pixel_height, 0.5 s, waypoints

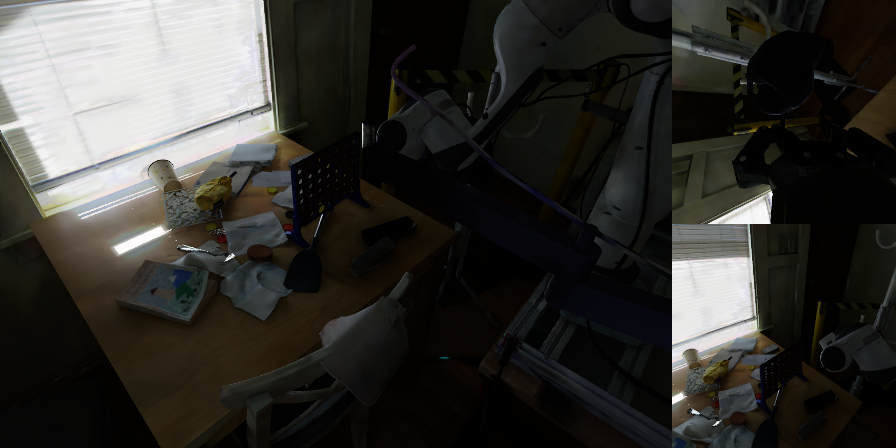R 263 580 1023, 43 52 74, -11 84 -53, 63. Camera 784, 0 63 77, 100 -1 0

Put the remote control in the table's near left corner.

R421169175436455509514
